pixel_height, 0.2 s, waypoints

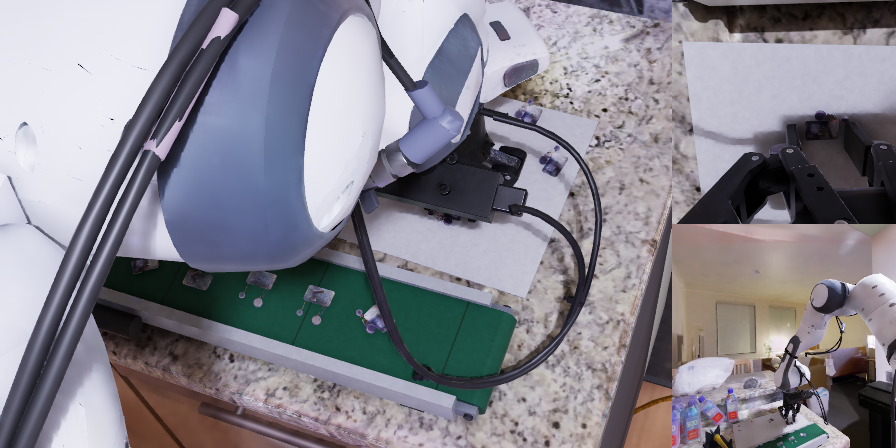R -32 850 544, 0 100 0, -92 0 39, 39. Camera 863, -14 84 52, 99 16 0

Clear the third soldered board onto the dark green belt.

R451204013500500500461
